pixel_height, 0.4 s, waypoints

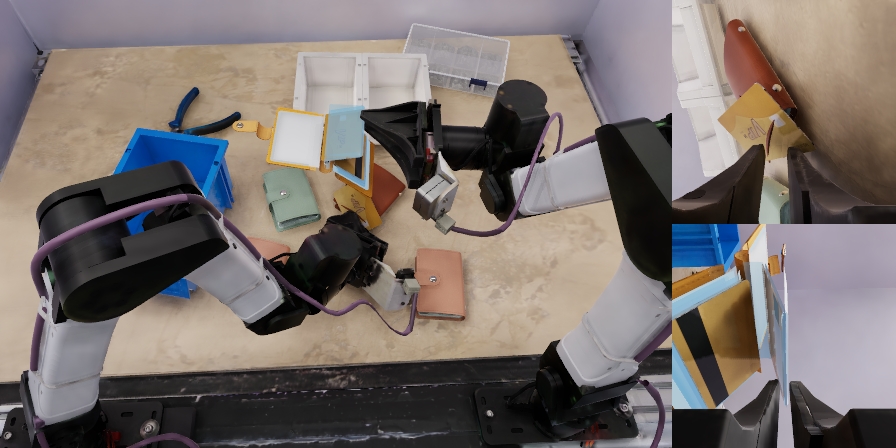R 45 501 470, -100 1 7, 0 -100 1, 7. L 26 677 419, 50 44 75, -18 90 -41, 15. Camera 702, 0 85 53, 100 0 0

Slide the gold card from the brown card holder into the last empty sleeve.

R369124201500500500496 L349229022500500500499
